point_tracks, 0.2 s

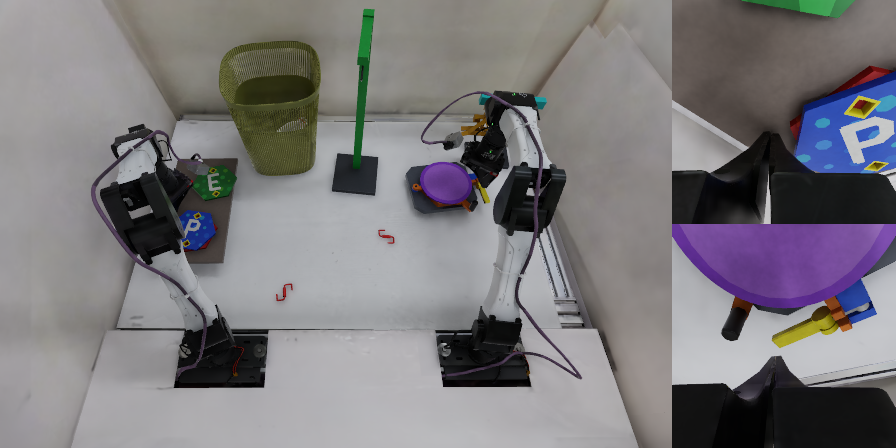R 399 -111 1036, -14 54 83, 46 -71 54, 0. L -436 -28 1022, 7 46 89, 82 47 -31, 0. Camera 943, 0 -50 -87
0: (505.0, 152.5, 0.937)
1: (481.8, 185.6, 1.031)
2: (483.6, 180.8, 1.042)
10: (150.8, 189.3, 0.916)
11: (175.9, 215.2, 1.019)
12: (170.7, 211.7, 1.025)

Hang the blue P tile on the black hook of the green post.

0: (504.3, 153.0, 0.938)
1: (481.1, 186.0, 1.033)
2: (483.0, 181.2, 1.043)
10: (150.4, 189.2, 0.915)
11: (175.3, 215.3, 1.017)
12: (170.1, 211.9, 1.024)
